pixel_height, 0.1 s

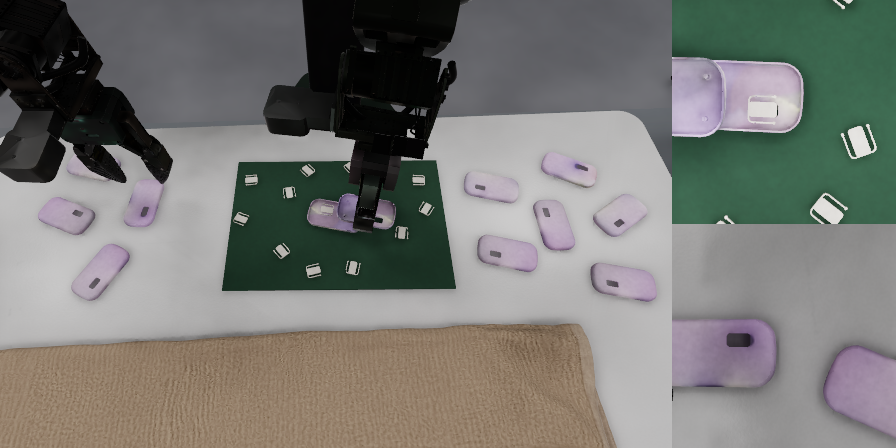R -306 521 356, 3 100 -2, -100 3 7, 59. L 43 519 299, -3 100 2, 19 -1 98, 47. Camera 559, 0 88 47, 100 1 0

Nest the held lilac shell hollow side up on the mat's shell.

R144183030502502503501 L366213036498502497490
